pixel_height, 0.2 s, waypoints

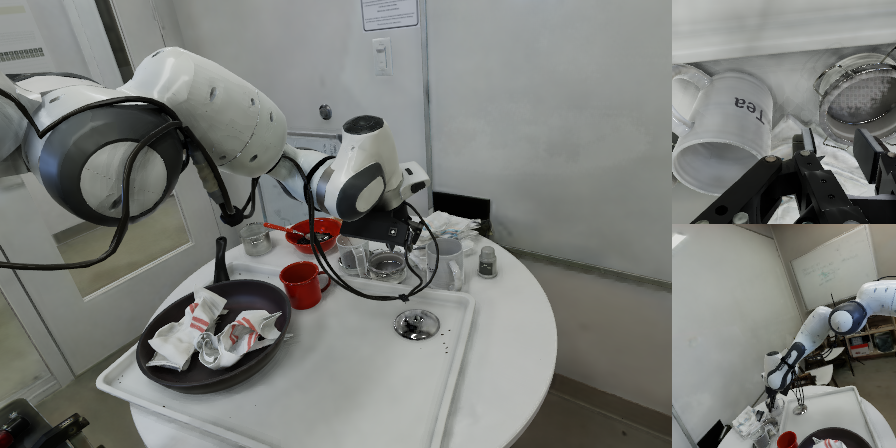R 75 480 799, 16 93 34, -87 -3 50, 35. Camera 585, -7 45 89, 99 14 0

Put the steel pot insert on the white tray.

R403254077505500495499
